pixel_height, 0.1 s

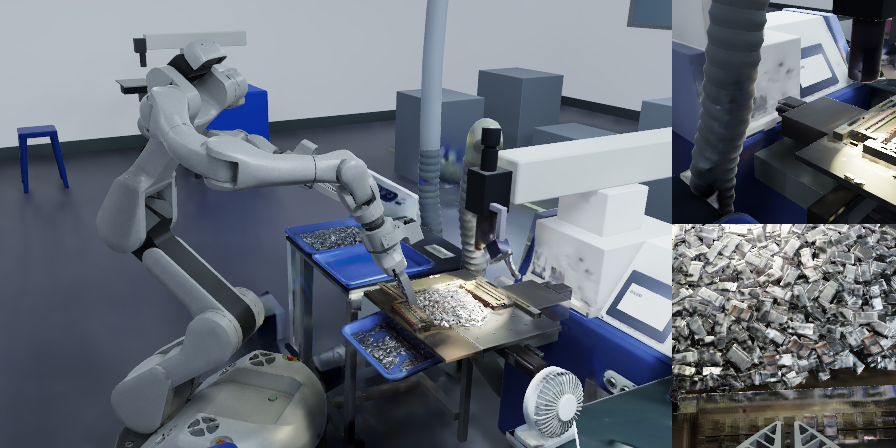R 189 761 1528, 41 90 15, 32 1 -95, 3. L 44 620 1975, 89 33 -31, -33 1 -94, 119. Camera 811, 0 34 94, 100 0 0

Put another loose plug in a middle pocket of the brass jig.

R410299054500497500497
